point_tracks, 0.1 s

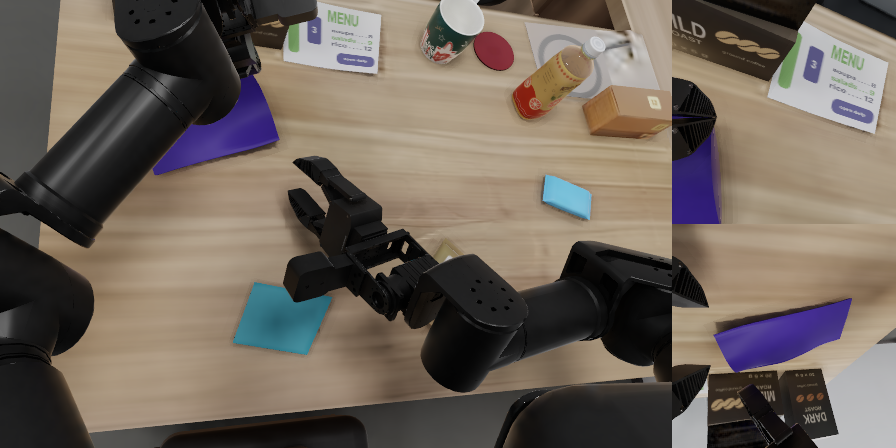R -50 -65 727, -58 -59 56, 21 -77 -60, 47. L -129 -243 766, 9 -3 100, 23 97 0, 0. Camera 724, 29 -32 -90
0: (351.0, 228.6, 0.660)
1: (297.0, 197.4, 0.747)
2: (304.9, 158.5, 0.707)
10: (226.4, 35.8, 0.647)
11: (252.0, 69.6, 0.766)
12: (249.0, 56.7, 0.766)

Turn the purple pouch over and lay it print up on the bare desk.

0: (307.2, 214.2, 0.669)
1: (262.9, 184.3, 0.759)
2: (262.3, 147.4, 0.715)
10: (226.5, 35.5, 0.647)
11: (252.1, 69.5, 0.766)
12: (249.1, 56.6, 0.766)
